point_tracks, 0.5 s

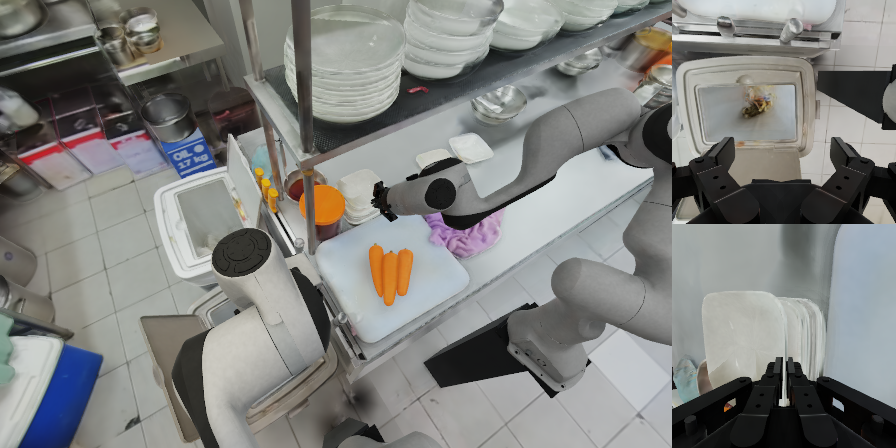R 128 -67 986, -31 -1 95, 41 90 14, 3. L -112 200 635, -1 52 85, 54 72 -43, 85. Camera 946, 2 -51 -86
0: (394.7, 200.4, 0.872)
1: (374.7, 199.4, 0.984)
2: (377.6, 206.2, 0.988)
10: (271.4, 304.4, 0.533)
11: (293.5, 344.6, 0.613)
12: (269.5, 300.6, 0.658)

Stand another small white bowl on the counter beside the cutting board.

0: (403.5, 194.5, 0.851)
1: (382.2, 193.8, 0.963)
2: (384.6, 199.7, 0.966)
